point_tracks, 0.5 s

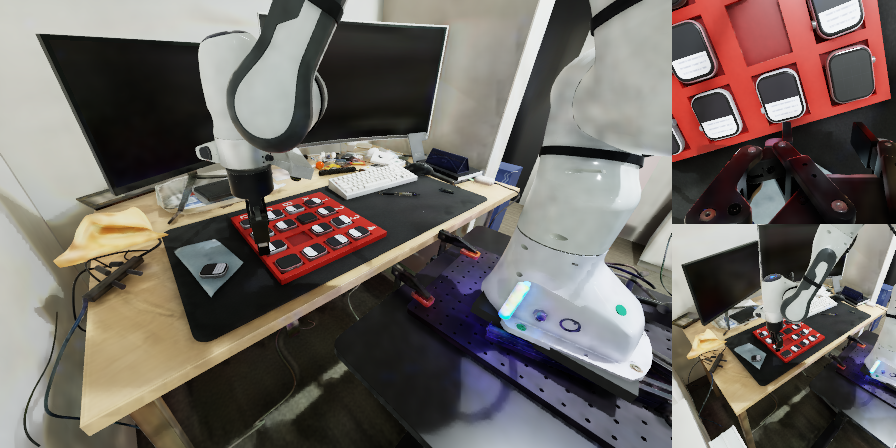R -150 38 537, 1 86 52, 32 49 -81, 56. Camera 368, 1 -86 -52
0: (252.9, 188.1, 0.475)
1: (261.1, 232.8, 0.568)
2: (264.7, 252.9, 0.506)

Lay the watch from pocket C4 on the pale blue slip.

0: (300.1, 183.9, 0.490)
1: (297.9, 228.6, 0.581)
2: (310.7, 246.6, 0.523)
